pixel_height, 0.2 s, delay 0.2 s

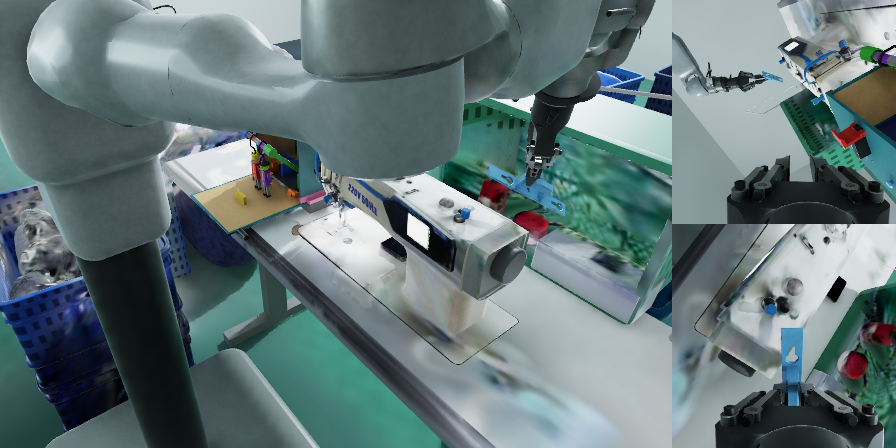R 297 386 670, 11 93 34, 27 -36 89, 13. L -210 368 1166, 87 8 -49, 17 87 45, 24. Camera 711, 0 58 82, 100 0 0

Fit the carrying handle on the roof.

R503156346509485494493 L246059355507505499501
